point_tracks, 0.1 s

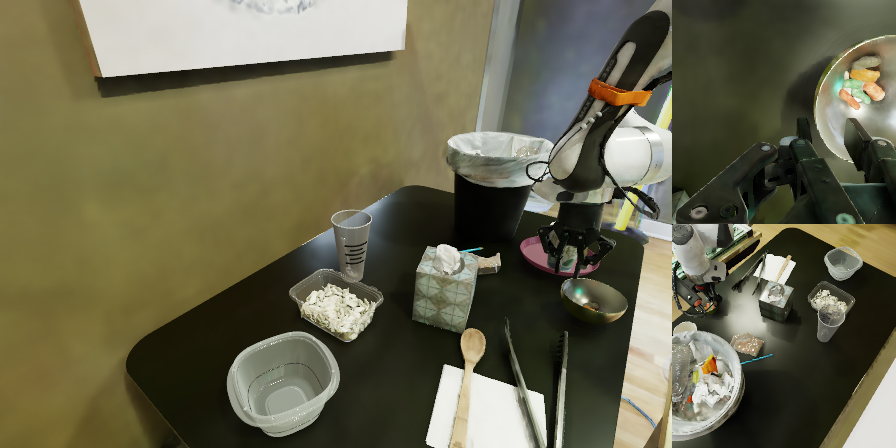R 502 100 780, 7 91 40, 71 24 -66, 32. Camera 562, -3 -89 -46
0: (578.6, 219.2, 0.731)
1: (554.0, 266.2, 0.797)
2: (581.1, 273.9, 0.763)

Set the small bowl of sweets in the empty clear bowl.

0: (577.0, 219.6, 0.736)
1: (552.8, 265.8, 0.803)
2: (579.7, 273.5, 0.769)
